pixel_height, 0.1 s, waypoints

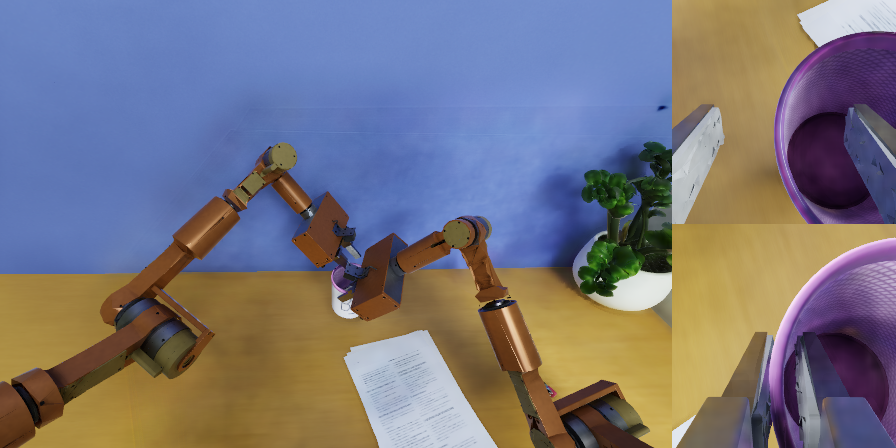R 25 532 451, -61 76 21, 25 -6 97, 7. L 44 509 529, 62 77 -16, -24 0 -97, 43. Base. Camera 677, 1 61 80, 100 -1 0

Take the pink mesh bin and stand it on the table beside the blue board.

R345295146500500500493 L356264162500500500501 B500500501
